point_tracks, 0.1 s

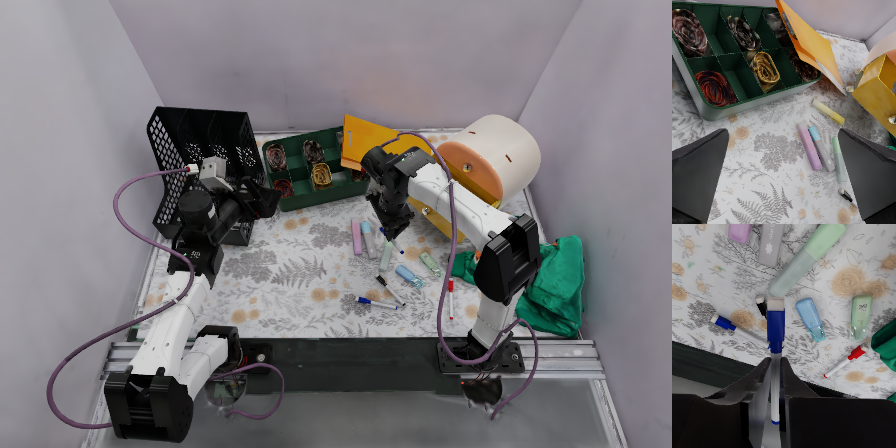R 132 25 910, -7 42 91, 92 -32 21, 8. L -172 -71 861, 40 -68 62, 82 -4 -57, 90. Camera 955, -2 -52 -86
0: (400.6, 212.2, 0.801)
1: (384.6, 235.9, 0.907)
2: (394.8, 232.1, 0.913)
10: (232.6, 229.2, 0.787)
11: (279.2, 191.4, 0.829)
12: (245.9, 195.5, 0.892)

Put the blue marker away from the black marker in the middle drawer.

0: (437.9, 181.8, 0.777)
1: (407.9, 205.7, 0.881)
2: (413.6, 201.8, 0.889)
10: (232.6, 229.1, 0.787)
11: (279.2, 191.3, 0.829)
12: (245.9, 195.5, 0.892)
